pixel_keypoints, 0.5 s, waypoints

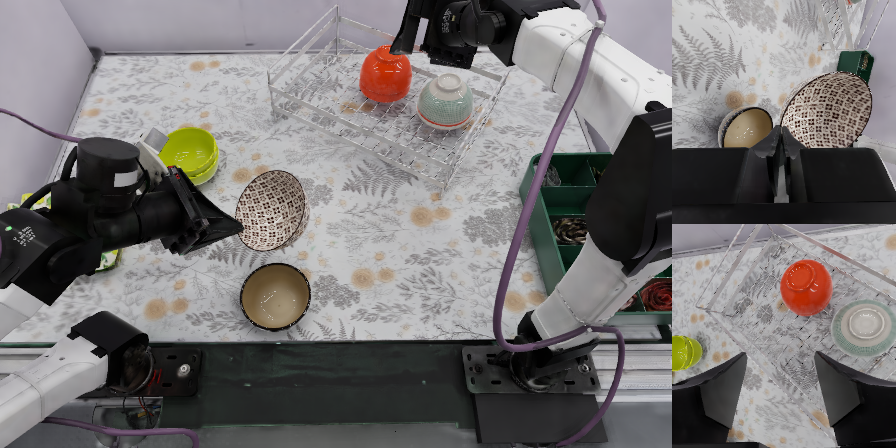R 131 -286 706, -34 -37 87, 92 7 39, 73. L -147 0 609, 54 -19 82, 68 -47 -56, 2. Camera 706, 0 -50 -87

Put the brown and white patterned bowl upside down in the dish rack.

R645306426570225350593291423 L371448565454403485452416488
